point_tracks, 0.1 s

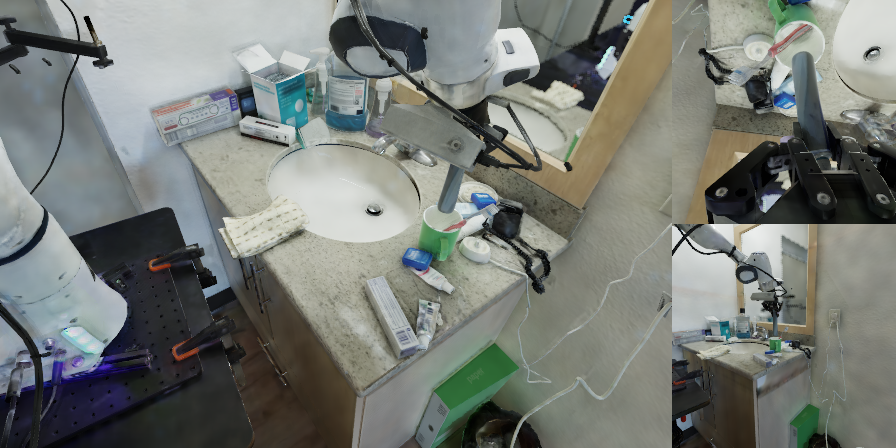R 211 -122 642, 32 36 88, -75 -48 46, 28. Camera 590, 1 -71 -70
0: (459.7, 106.1, 0.536)
1: (475.3, 156.8, 0.631)
2: (449.4, 145.4, 0.653)

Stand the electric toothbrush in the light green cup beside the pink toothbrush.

0: (456.9, 128.2, 0.561)
1: (465.2, 169.8, 0.662)
2: (454.8, 165.0, 0.672)
